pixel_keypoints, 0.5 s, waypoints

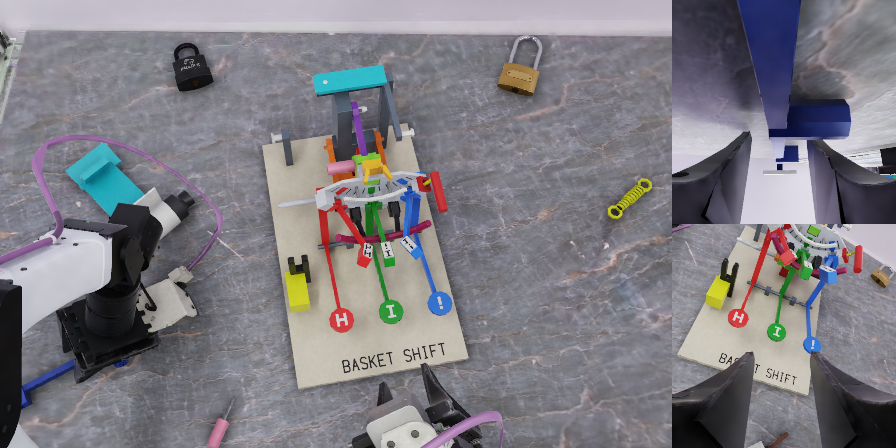R 67 154 642, -30 -78 55, 87 -47 -18, 41. L -334 177 864, -30 57 77, 50 78 -38, 40. Camera 868, -1 -42 -91

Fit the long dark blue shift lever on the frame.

R618891500540757501599714500 L247638501248711509243692491
